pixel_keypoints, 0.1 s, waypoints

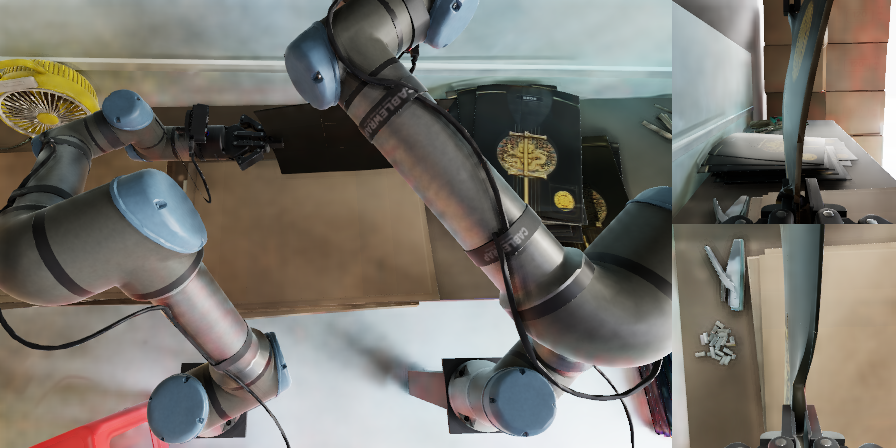R 31 -244 724, 1 34 94, 2 94 -34, 9. L -130 -183 883, 100 -2 0, 2 94 -34, 10. Camera 1002, -1 -34 -94

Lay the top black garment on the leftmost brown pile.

R519224500517293498517308501 L388379500442383502442372498
